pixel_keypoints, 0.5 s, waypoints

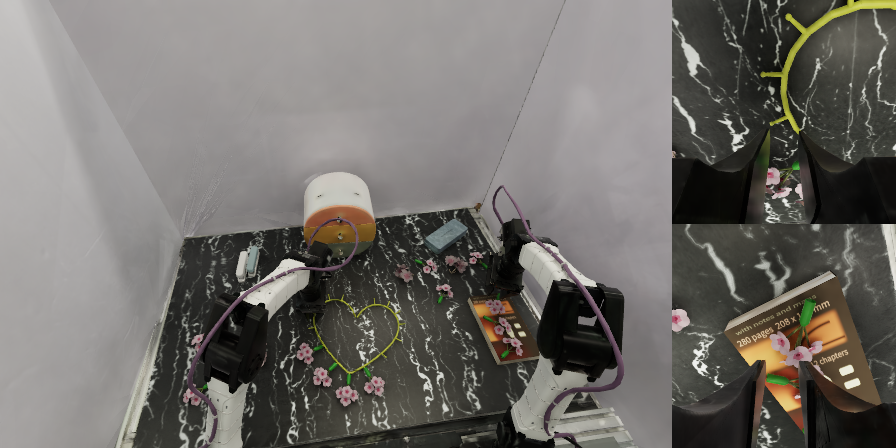R 460 192 920, 17 44 88, 94 19 -27, 29. L -67 263 920, 2 56 83, 100 2 -4, 22. Camera 892, -3 -70 -72

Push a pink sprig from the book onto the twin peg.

R678582507657588513677603505 L473613511486634512468637508
